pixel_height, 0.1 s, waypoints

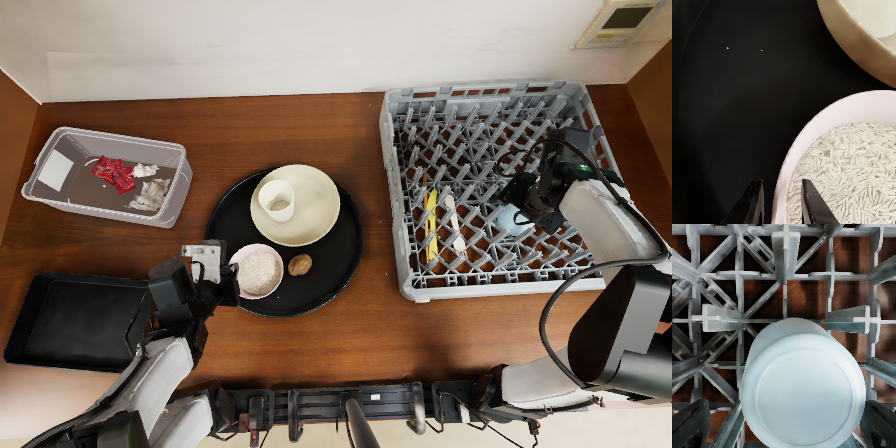R 395 687 309, 25 93 27, 74 -1 -67, 74. L -227 749 194, 17 70 69, 98 -16 -8, 20. Camera 794, 0 93 37, 100 0 0

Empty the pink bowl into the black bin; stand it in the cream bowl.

R525208101498501500499 L231269042499500499498
